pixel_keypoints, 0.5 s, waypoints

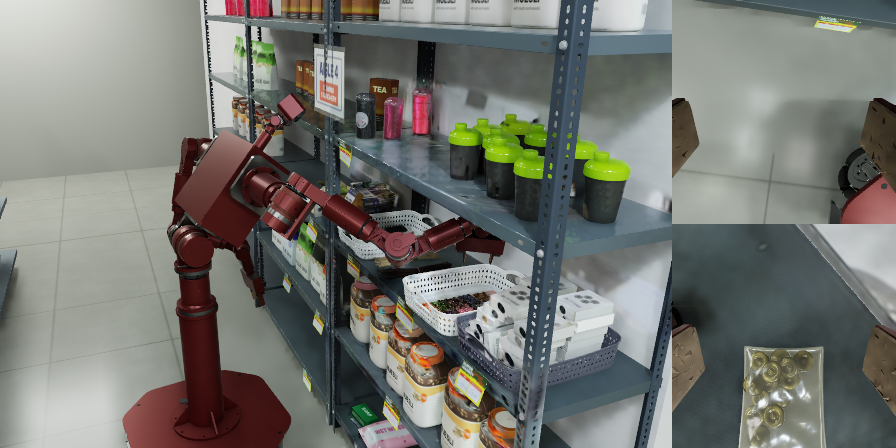R 449 111 1893, 10 59 80, 97 10 -20, 74. L -347 338 2666, 20 88 44, 50 30 -81, 74. Base. Head -30 56. Camera 814, 0 -94 -34

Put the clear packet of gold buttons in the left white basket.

R640520531621564511651568511 L416579500 B500500501 E500501
